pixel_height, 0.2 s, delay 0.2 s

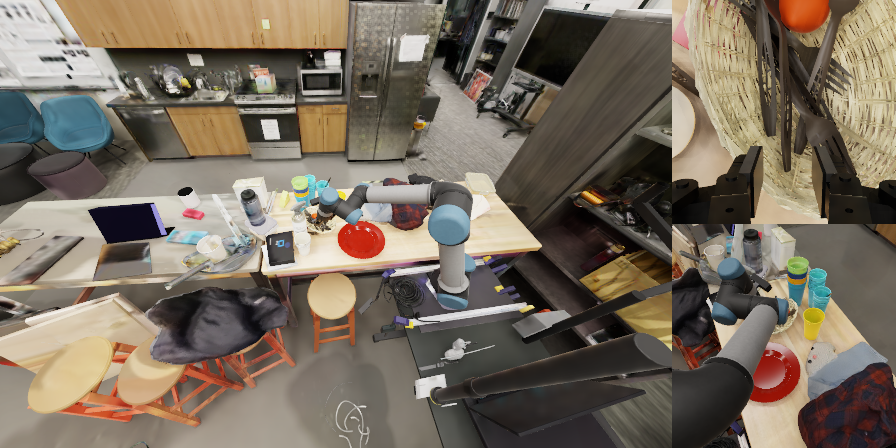R -71 875 779, -16 94 30, 88 0 47, 28. Camera 980, 0 75 66, 100 0 0

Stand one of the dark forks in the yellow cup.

R321225080500500500489
